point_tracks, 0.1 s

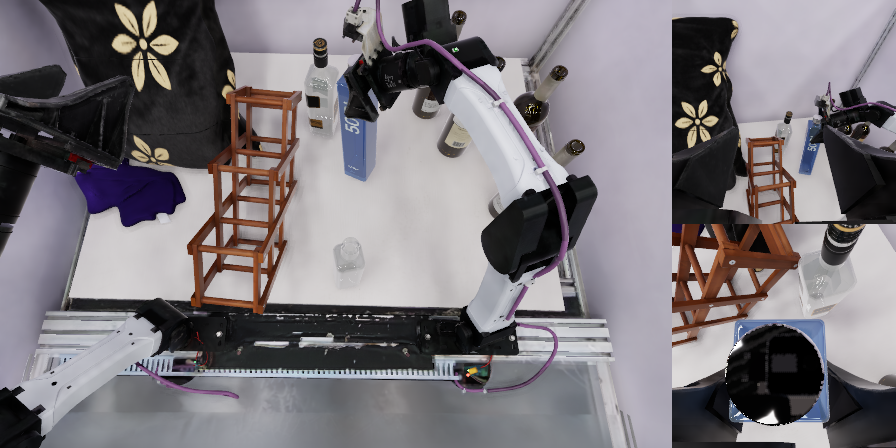R 39 -239 704, -72 -11 68, 48 -79 39, 60. L -240 -137 346, 30 -94 13, 92 25 -31, 84. Camera 830, 0 -33 -94
0: (410.2, 90.7, 0.622)
1: (346.6, 113.4, 0.689)
2: (365.8, 86.1, 0.720)
10: (29.3, 198.1, 0.331)
11: (122.3, 86.5, 0.330)
12: (44.2, 72.4, 0.363)

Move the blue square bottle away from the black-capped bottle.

0: (435.7, 89.9, 0.574)
1: (372.8, 83.7, 0.646)
2: (386.9, 70.3, 0.655)
10: (29.0, 198.2, 0.330)
11: (122.0, 86.5, 0.330)
12: (43.9, 72.3, 0.362)
